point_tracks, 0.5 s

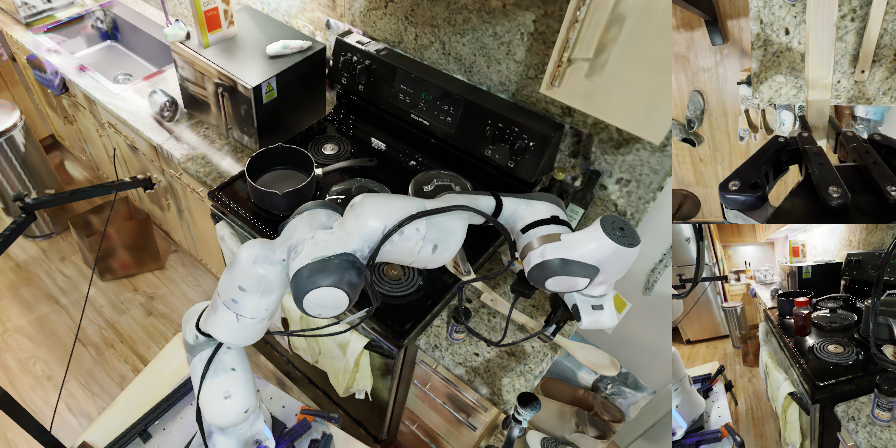R 446 231 1085, -4 65 76, 65 -57 51, 21. Camera 1167, 0 -67 -74
0: (568.5, 303.4, 0.994)
1: (542.5, 339.9, 1.075)
2: (551.0, 326.7, 1.096)

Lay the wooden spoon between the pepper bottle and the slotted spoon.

0: (562.6, 306.0, 1.107)
1: (536.6, 332.6, 1.198)
2: (540.5, 326.8, 1.208)
